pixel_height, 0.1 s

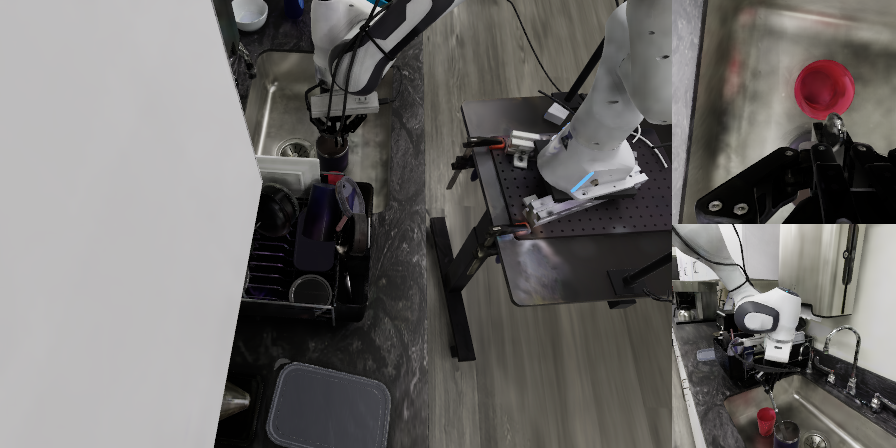R 6 850 660, 4 98 -20, -100 3 -8, 9. Camera 926, 0 89 46, 100 0 0

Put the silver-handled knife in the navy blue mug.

R335145053500499500491
